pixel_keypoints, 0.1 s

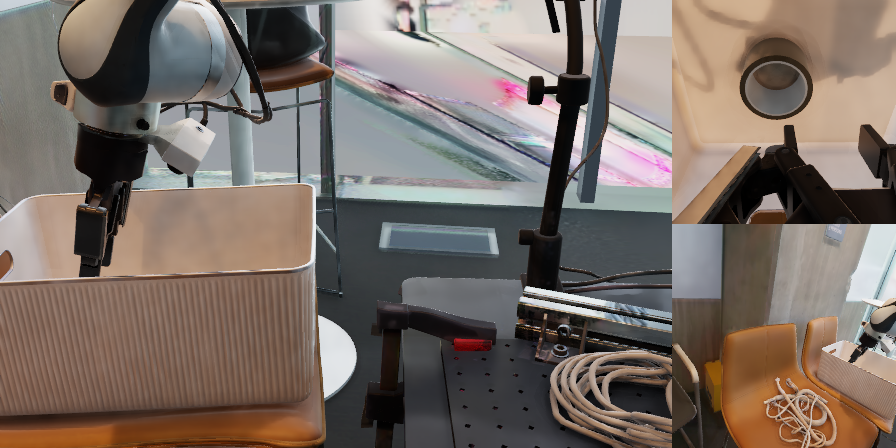R -274 49 895, -22 92 32, 4 33 -94, 50. Camera 506, 0 -92 -39

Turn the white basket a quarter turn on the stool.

R258348429272491441257527443
